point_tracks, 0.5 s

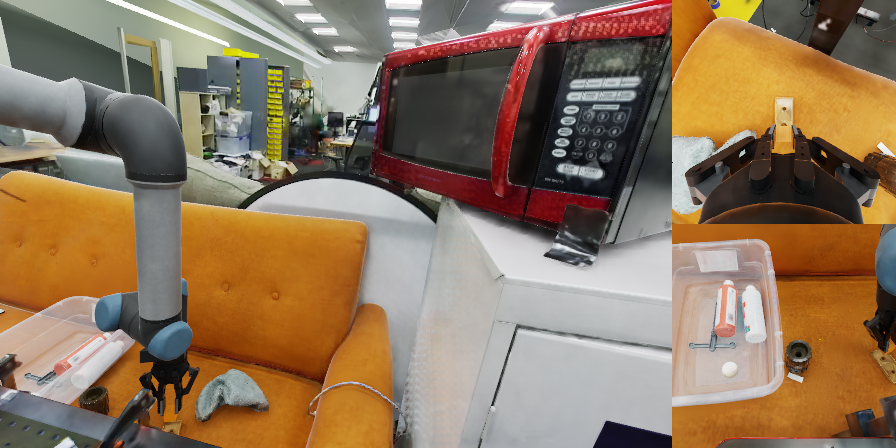R -402 440 802, 2 100 -6, -97 1 -24, 24. Camera 788, 8 -94 -34
0: (170.7, 354.9, 0.809)
1: (180.0, 404.3, 0.807)
2: (160.3, 406.8, 0.796)

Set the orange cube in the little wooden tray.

0: (170.3, 355.9, 0.806)
1: (174.1, 406.2, 0.801)
2: (165.0, 407.3, 0.796)
